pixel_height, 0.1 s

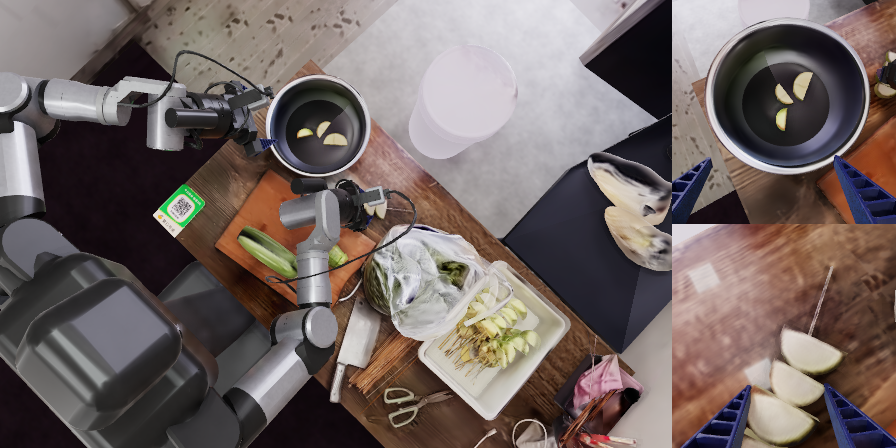R 83 1310 130, 55 82 15, 26 0 -97, 59. L -162 1121 310, 58 79 20, 32 0 -95, 102. Camera 1325, 0 100 6, 100 0 0

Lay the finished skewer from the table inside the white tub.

R368205027500500500495 L267120204500500500501
